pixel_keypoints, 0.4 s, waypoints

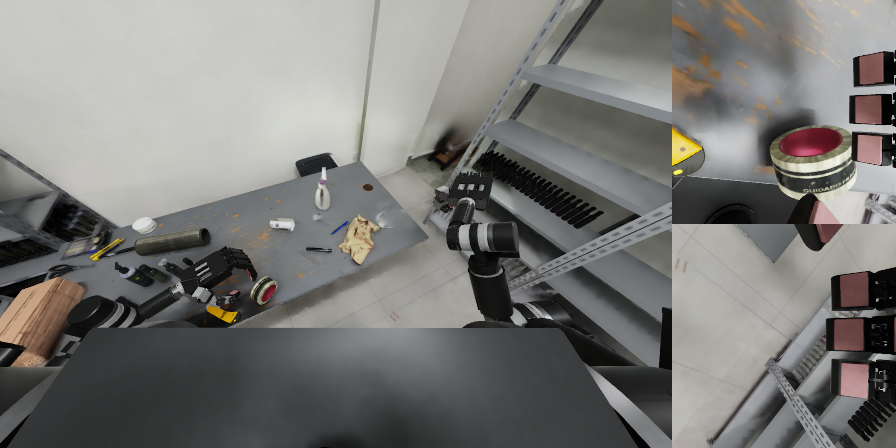R 477 -71 749, -16 -22 96, 98 -10 14, 40, tips -23 92 160, -33 131 159, -39 153 137, -35 171 109. L -363 238 721, 92 38 5, -15 49 -86, 63, tips -23 -98 159, -21 -164 175, -27 -185 150, -26 -203 121. Base. Camera 867, 1 -61 -79

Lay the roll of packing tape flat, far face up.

R646481501613475502624473500t500500499i500499499m500500500r500499500 L384580509408608506418587493t500500500i500500500m499501499r500500500 B500500499
